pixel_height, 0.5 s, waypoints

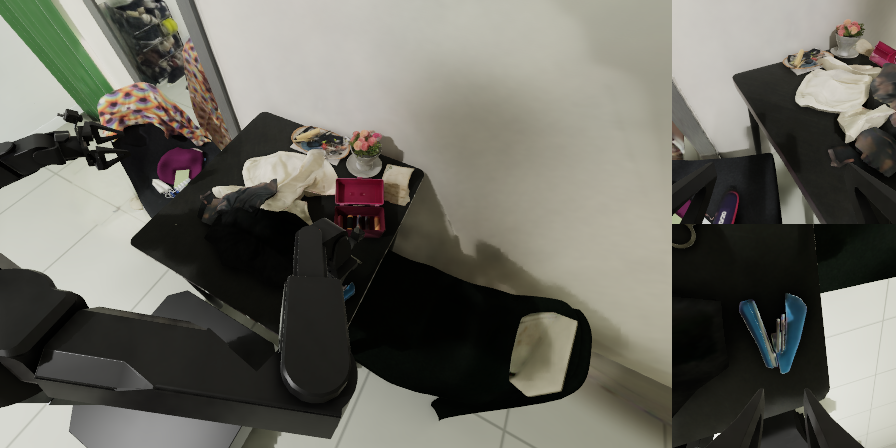R -2 698 268, 8 98 -18, 73 -17 -66, 28. L -620 597 642, 80 34 49, 52 0 -85, 92. Camera 805, 0 85 52, 100 0 0

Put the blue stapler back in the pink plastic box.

R333288097498503502499 L122144208500500500501
